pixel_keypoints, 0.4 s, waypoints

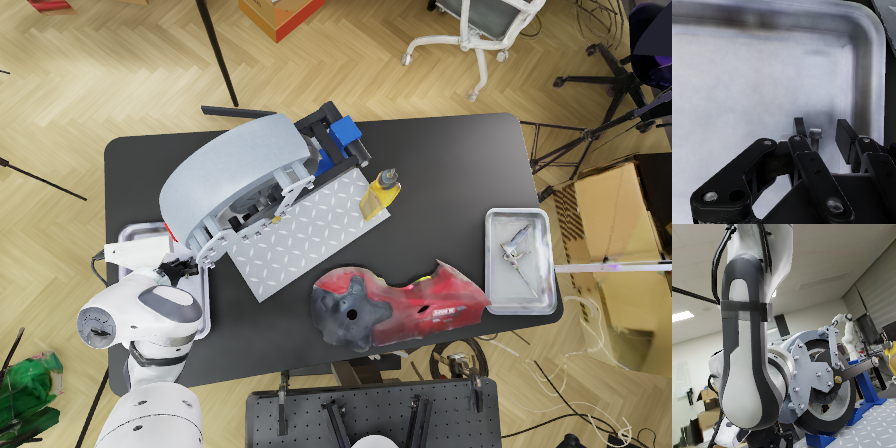R -400 100 833, -7 -19 98, 99 -12 5, 31. Camera 904, 13 -17 -98

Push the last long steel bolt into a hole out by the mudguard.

R328581501337558500360555501
